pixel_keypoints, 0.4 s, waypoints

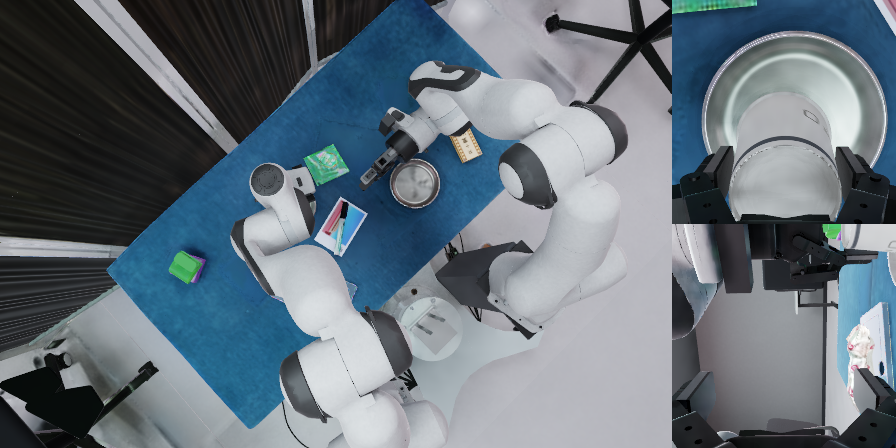R 68 -99 1352, -72 69 -7, 0 10 99, 85. L -135 -56 1447, 1 10 99, 36 93 -10, 61. Camera 1496, 0 -10 -99

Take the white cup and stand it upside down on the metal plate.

R562390500529434497526445503 L437470442459490448444442443
